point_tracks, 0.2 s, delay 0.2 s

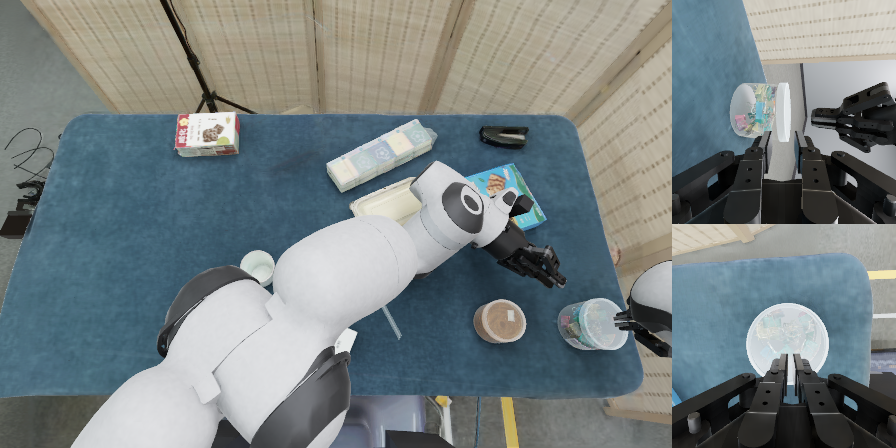R 526 176 659, 0 36 93, -6 93 -35, 6. L 420 107 712, 79 61 8, 24 -19 -95, 22. Camera 821, 0 -35 -94
0: (686.1, 312.8, 0.546)
1: (625.1, 313.9, 0.663)
2: (628.4, 328.8, 0.654)
10: (504.6, 241.4, 0.703)
11: (559.4, 278.3, 0.692)
12: (542.4, 279.2, 0.732)

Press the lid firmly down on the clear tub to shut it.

0: (686.9, 311.7, 0.548)
1: (625.8, 312.9, 0.665)
2: (629.1, 327.9, 0.655)
10: (503.6, 240.4, 0.701)
11: (558.4, 277.4, 0.691)
12: (541.4, 278.4, 0.731)
